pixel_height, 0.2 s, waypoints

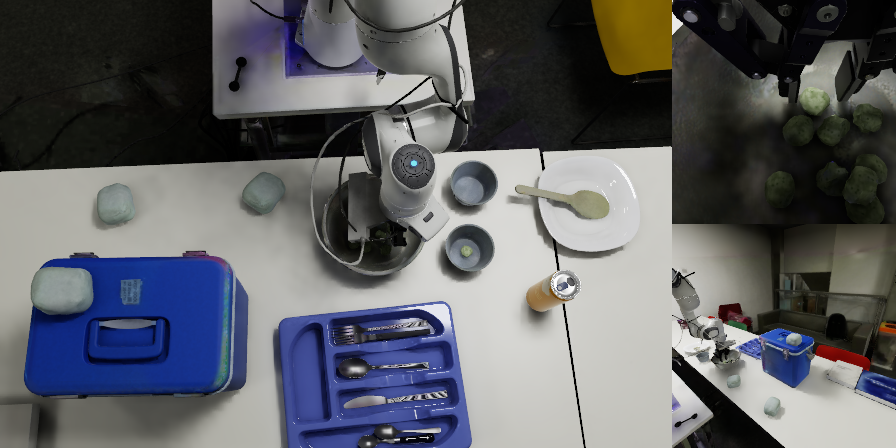R 116 1214 349, 0 100 0, 1 0 -100, 35. Camera 1248, -1 96 28, 100 1 0

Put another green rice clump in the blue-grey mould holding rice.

R395228020501500500501
